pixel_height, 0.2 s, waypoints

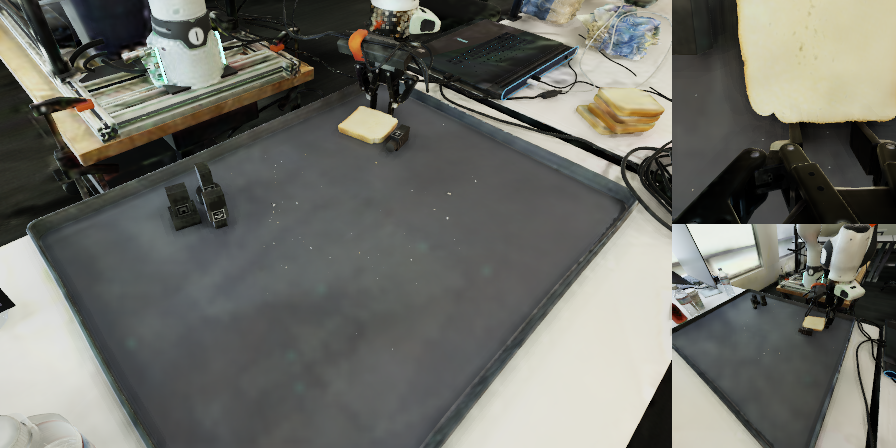R 114 462 809, 0 100 -1, -84 0 54, 41. Camera 466, 2 72 70, 100 -3 0

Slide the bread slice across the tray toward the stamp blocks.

R376111009502493500499
